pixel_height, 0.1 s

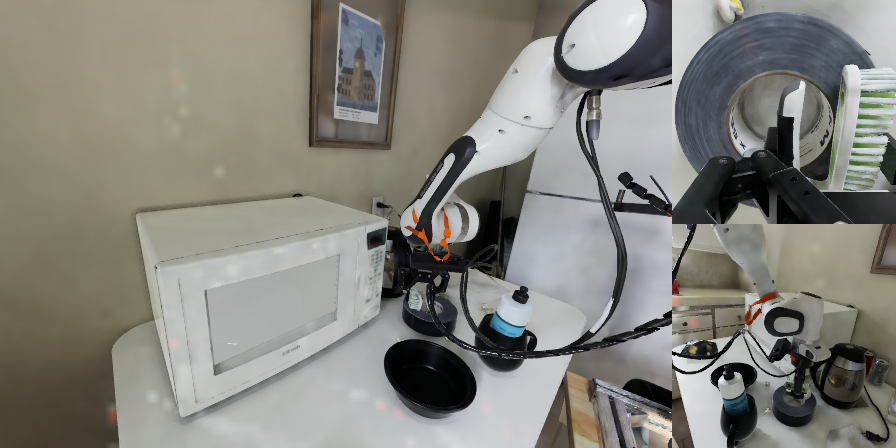R 268 436 700, 0 100 1, -99 0 12, 69. Camera 495, 1 29 96, 100 -4 0

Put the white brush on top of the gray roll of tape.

R419300060499500500460
